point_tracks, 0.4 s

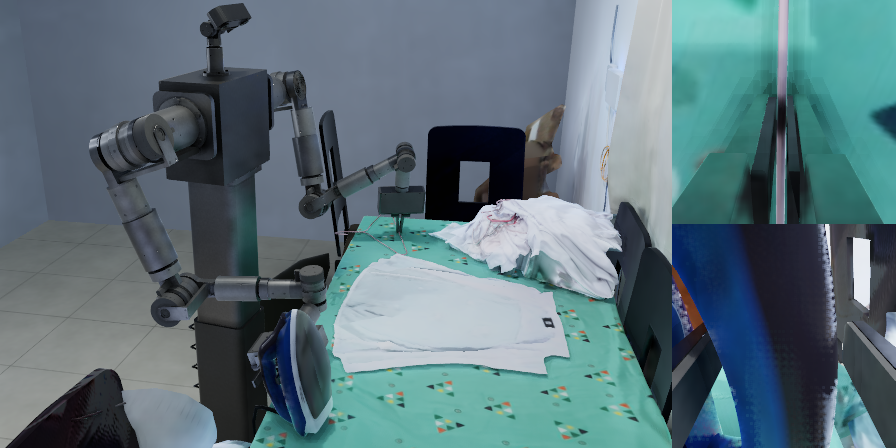R -135 310 1441, -29 40 -87, -91 18 38, 45. L 215 16 2462, -1 83 56, 100 -3 6, 3. Camera 875, 0 -94 -34
0: (288.9, 346.2, 1.546)
1: (282.3, 377.5, 1.429)
2: (254.2, 380.7, 1.454)
10: (401.2, 198.8, 2.395)
11: (402.5, 228.7, 2.463)
12: (395.6, 228.9, 2.461)

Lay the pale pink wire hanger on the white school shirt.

0: (293.2, 339.3, 1.569)
1: (287.1, 369.7, 1.452)
2: (259.5, 372.9, 1.477)
10: (401.0, 194.9, 2.391)
11: (401.9, 225.0, 2.458)
12: (396.1, 225.2, 2.457)
